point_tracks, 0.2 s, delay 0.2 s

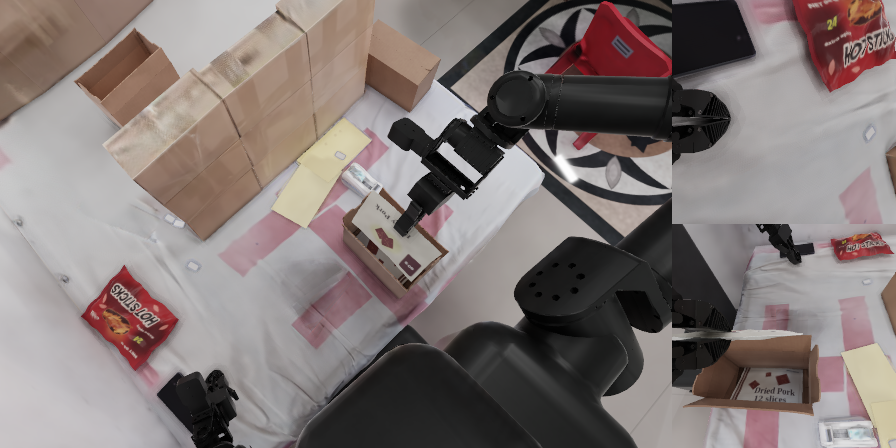R 132 8 832, -35 57 75, 64 -44 63, 4. L -290 372 1022, -23 -24 94, 92 -38 12, 0. Camera 1101, 0 -28 -96
0: (434.7, 190.0, 0.742)
1: (399.6, 230.8, 0.824)
2: (406.2, 225.4, 0.839)
10: (214.3, 409.9, 0.908)
11: (220.5, 375.5, 1.023)
12: (212.6, 379.0, 1.020)

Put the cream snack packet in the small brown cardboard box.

0: (445.5, 178.3, 0.745)
1: (410.7, 219.3, 0.830)
2: (415.9, 214.8, 0.842)
10: (217.1, 411.3, 0.913)
11: (223.8, 377.4, 1.028)
12: (216.0, 380.8, 1.026)
